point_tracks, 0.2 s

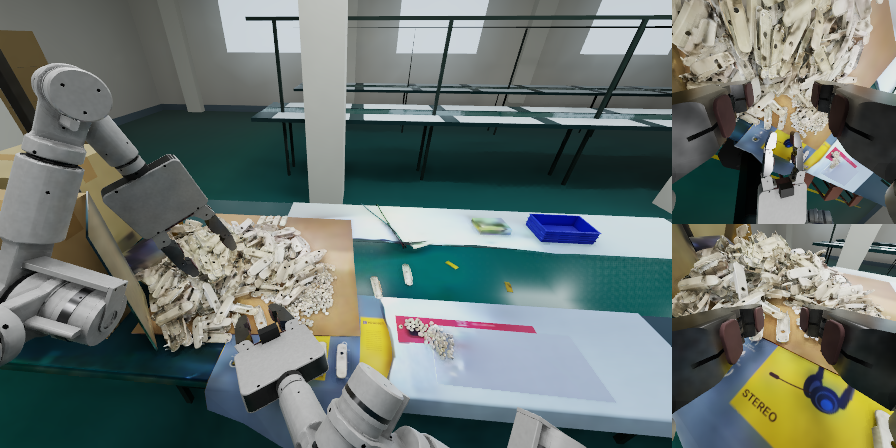R -201 243 726, -43 -11 90, 89 -25 39, 67. L -334 89 747, 20 68 71, 77 -56 31, 101. Base. Camera 662, 0 -83 -55
0: (269.1, 338.2, 0.618)
1: (242.8, 322.9, 0.709)
2: (275.6, 310.3, 0.743)
10: (186.7, 227.3, 0.662)
11: (232.5, 243.8, 0.766)
12: (191.9, 270.5, 0.728)
base: (0.000, 0.000, 0.000)

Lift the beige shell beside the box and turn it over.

0: (268.9, 336.8, 0.625)
1: (246.6, 320.4, 0.720)
2: (272.5, 310.6, 0.747)
10: (186.7, 227.3, 0.662)
11: (232.4, 243.9, 0.766)
12: (191.9, 270.4, 0.728)
